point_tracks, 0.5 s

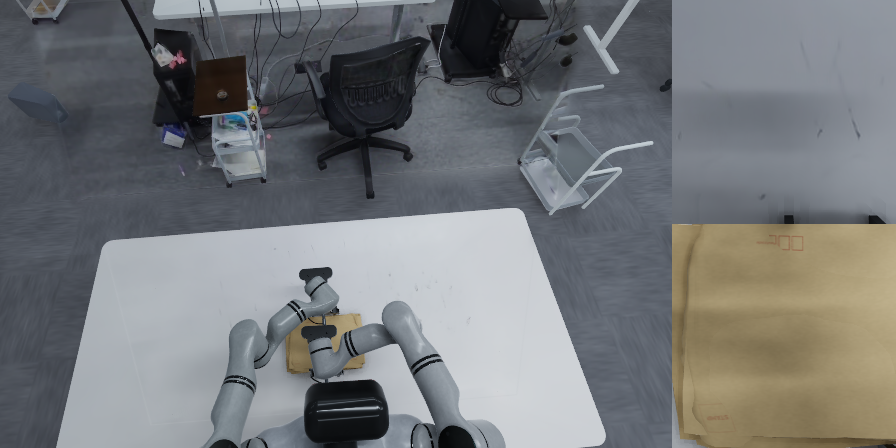R -28 469 1158, 1 49 87, 100 -7 2, 64. L -41 301 1247, 0 39 92, 100 -7 3, 64. Camera 1254, -1 -47 -88
0: (325.6, 368.3, 1.054)
1: (313.6, 375.4, 1.157)
2: (340.6, 373.3, 1.159)
10: (322.5, 306.7, 1.137)
11: (336.2, 312.5, 1.249)
12: (311.2, 314.4, 1.246)

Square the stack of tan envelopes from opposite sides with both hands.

0: (325.6, 368.3, 1.053)
1: (313.6, 375.4, 1.157)
2: (340.6, 373.3, 1.159)
10: (322.7, 310.1, 1.132)
11: (336.6, 317.1, 1.242)
12: (311.5, 319.0, 1.240)
